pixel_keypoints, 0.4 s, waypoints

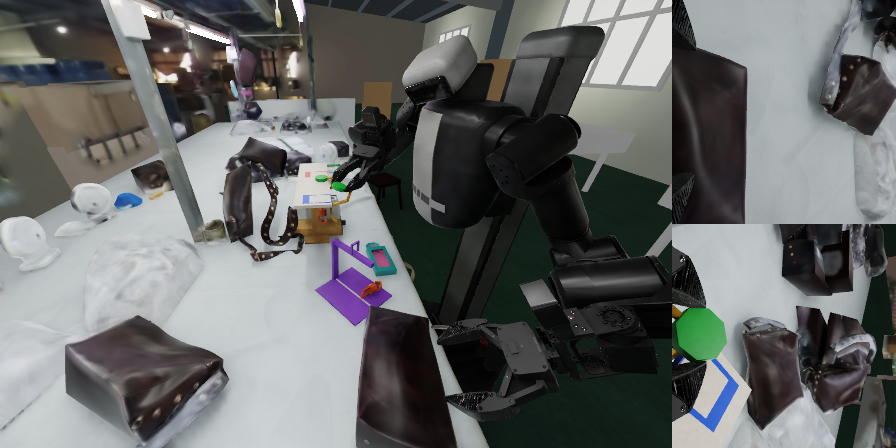R 13 -107 733, -60 71 -37, -75 -34 57, 43. L 178 257 448, -80 40 46, 21 -53 82, 92. Camera 662, -1 -86 -52

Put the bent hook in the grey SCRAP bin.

R527399505508437512503437483
